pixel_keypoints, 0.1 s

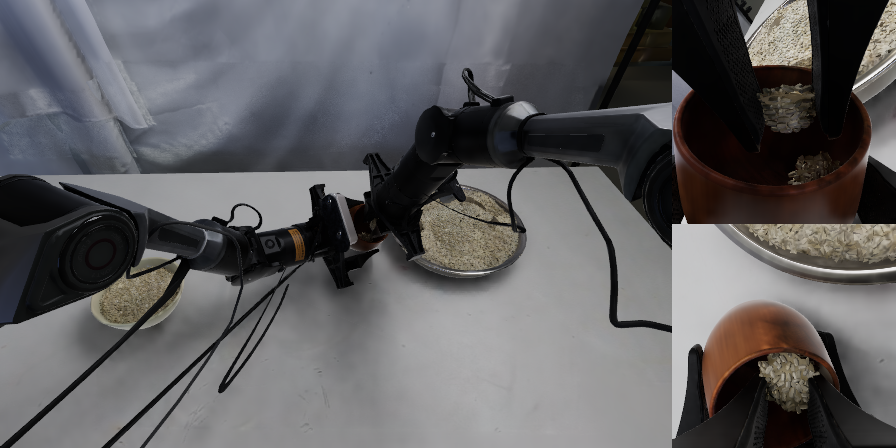R 61 2 604, -29 43 86, 35 88 -32, 20. L 47 7 646, 78 -16 60, 28 95 -12, 75. Camera 495, -2 -74 -67

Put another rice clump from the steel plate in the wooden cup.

R570442503531485500540514504 L469526500535540501521473498
